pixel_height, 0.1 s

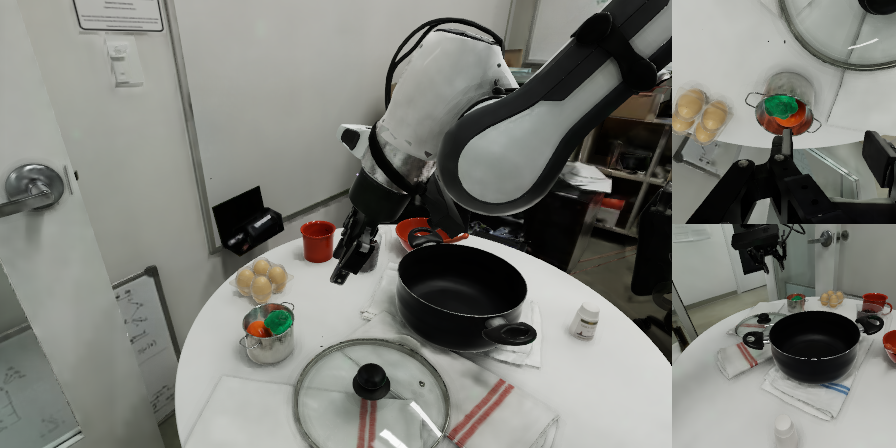R 4 321 481, -37 92 11, -6 9 -99, 51. Camera 542, 0 46 89, 100 0 0

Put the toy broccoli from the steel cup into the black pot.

R292281169503485513501
